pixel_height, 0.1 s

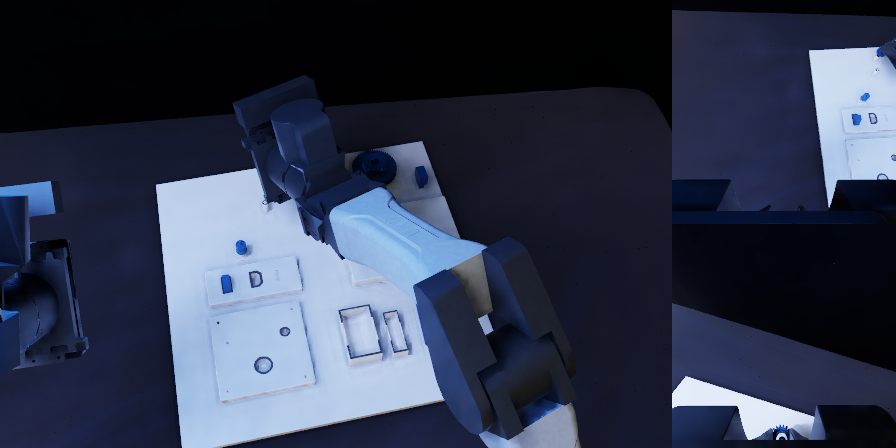R -85 766 626, -44 44 78, 87 0 49, 13. L -256 633 315, -10 78 62, 99 0 16, 23. Camera 823, 0 82 58, 100 0 0

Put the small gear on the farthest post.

R271169057499501500487 L060337190500500500501
